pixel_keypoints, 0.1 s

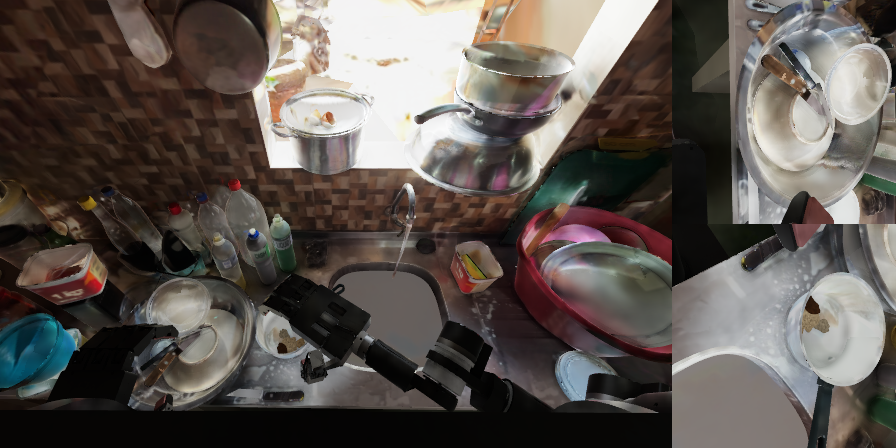R -76 284 675, -86 49 11, -13 -44 89, 112, tips -36 85 167, 54 203 221, 52 231 197, 52 250 165. L -352 322 578, 79 -20 58, 61 41 -68, 100, tips -28 -95 161, 20 -200 201, 15 -225 176, 13 -242 144. Base. Camera 862, -1 -66 -75

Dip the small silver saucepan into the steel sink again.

R512647500469718505467652496t500500500i500500500m500500500r500500500 L247795500331777504319710497t501500500i501500500m501500500r500500500 B500502506
